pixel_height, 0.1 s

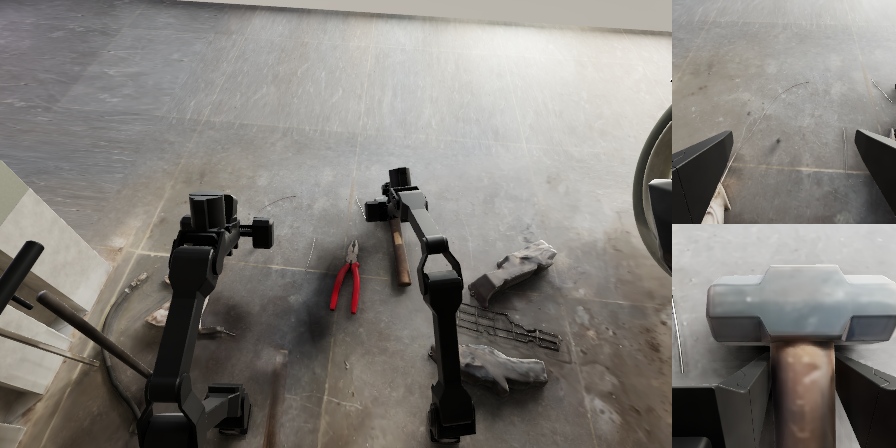R 180 954 709, -3 86 50, 100 -1 7, 35. L -220 685 483, 3 62 78, 100 1 -4, 85. Camera 973, 0 82 57, 100 0 0

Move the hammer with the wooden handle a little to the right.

R392213021499500500465 L238223288
